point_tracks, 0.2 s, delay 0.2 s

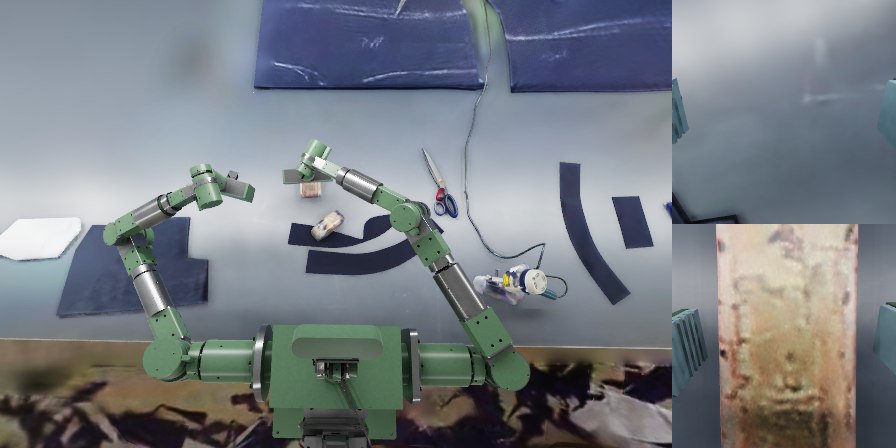R -91 -158 1357, -2 -5 100, 100 -7 2, 80. L -307 -91 1217, 5 12 99, 96 26 -8, 86. Camera 1308, 0 -29 -96
0: (308.0, 175.5, 1.238)
1: (295.4, 179.1, 1.357)
2: (324.2, 177.2, 1.358)
10: (224.0, 186.1, 1.098)
11: (253.1, 198.9, 1.212)
12: (220.9, 190.1, 1.221)

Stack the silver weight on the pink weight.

0: (324.8, 171.5, 1.185)
1: (310.0, 175.6, 1.304)
2: (340.0, 173.7, 1.306)
10: (224.8, 186.1, 1.099)
11: (253.8, 199.0, 1.213)
12: (221.6, 190.2, 1.222)
